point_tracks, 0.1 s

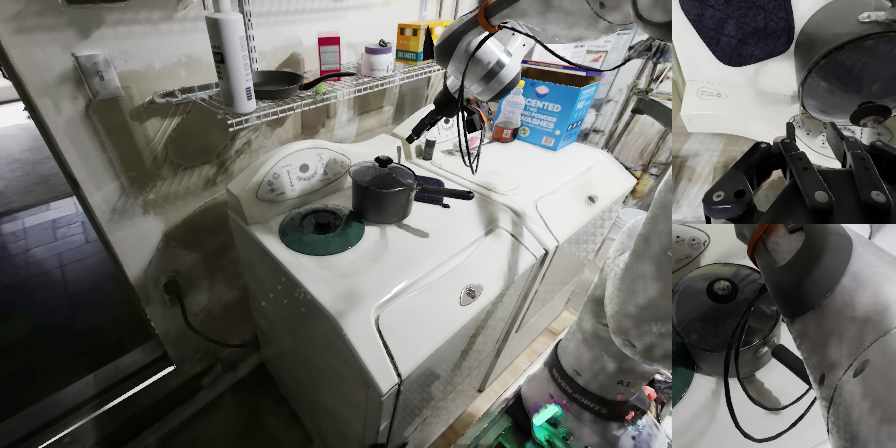R 222 -247 941, -48 45 75, -59 47 -66, 40. Camera 570, -1 -81 -59
0: (444.6, 107.0, 0.850)
1: (418.4, 134.1, 0.960)
2: (409.3, 140.4, 0.921)

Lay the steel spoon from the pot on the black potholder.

0: (436.7, 114.1, 0.875)
1: (411.6, 140.5, 0.982)
2: (404.0, 146.4, 0.948)
